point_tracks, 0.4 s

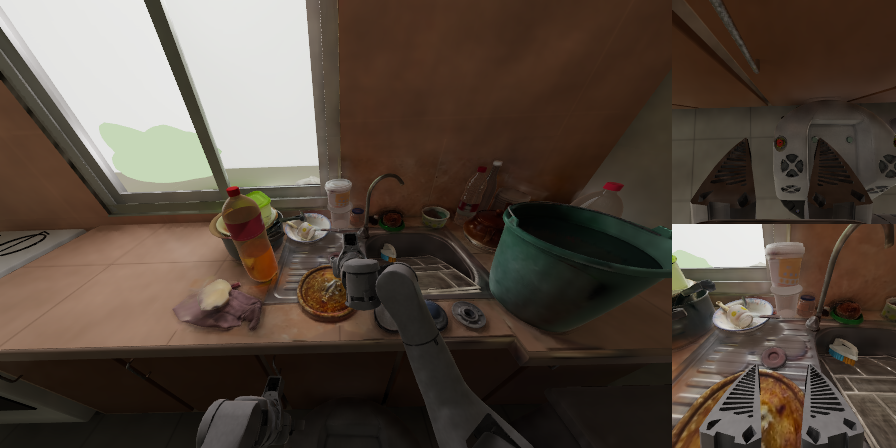R 34 128 693, -4 6 100, 100 -6 5, 84. L -170 640 601, 3 73 68, 100 -1 -3, 119. Base. Camera 556, -3 -84 -55
0: (349.0, 263.7, 0.573)
1: (331.3, 259.6, 0.690)
2: (359.3, 257.8, 0.695)
10: (273.3, 424.2, 0.519)
11: (304.5, 424.8, 0.599)
12: (261.6, 423.7, 0.603)
base: (0.000, 0.000, 0.000)

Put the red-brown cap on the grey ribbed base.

0: (337.0, 257.7, 0.590)
1: (323.0, 254.9, 0.709)
2: (350.4, 254.6, 0.710)
10: (273.2, 424.2, 0.519)
11: (304.5, 424.8, 0.599)
12: (261.6, 423.7, 0.603)
